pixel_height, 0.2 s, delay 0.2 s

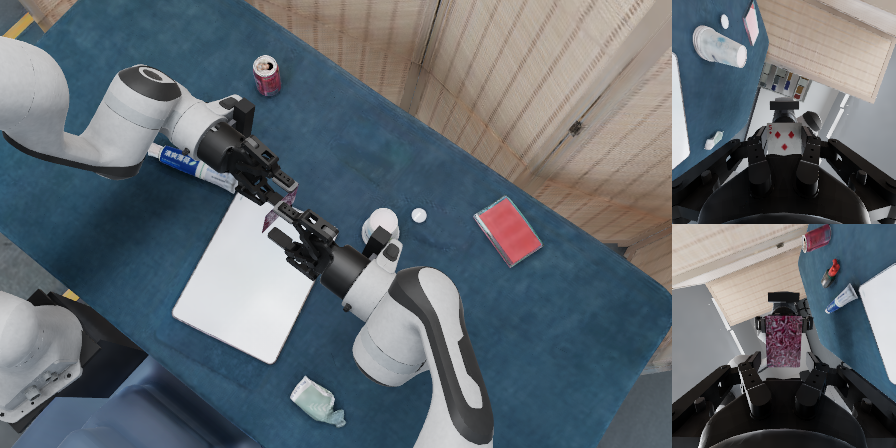R -93 1009 276, -80 0 60, -21 94 -28, 70. L -87 1026 329, 79 0 -61, 21 -94 27, 52. Camera 1266, 0 96 26, 100 0 0

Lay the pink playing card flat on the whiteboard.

R277220257501501501472 L284194240500500500490
